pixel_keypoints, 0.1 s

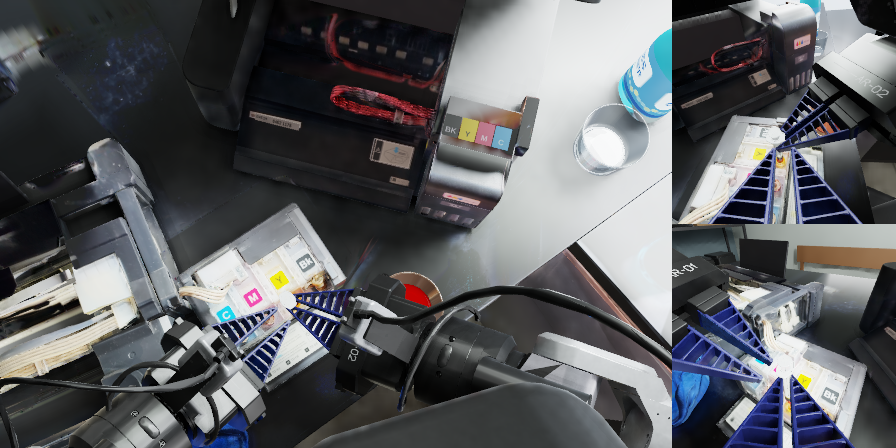R -45 84 829, -89 -28 37, 37 -91 20, 8. L -61 100 806, 65 -54 53, 69 72 -10, 17. Camera 929, 0 -20 -98

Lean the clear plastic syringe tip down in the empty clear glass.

R567671484459624488466598485 L355768489453669491431634489
